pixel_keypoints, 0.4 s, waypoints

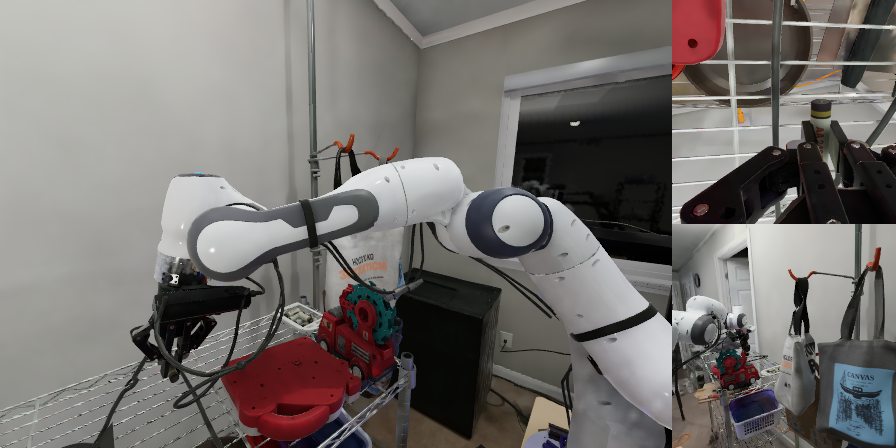R -294 255 481, -21 97 13, -70 -6 -72, 14. Camera 385, 0 -99 -17

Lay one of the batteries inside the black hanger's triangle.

R319643453317738444302743464
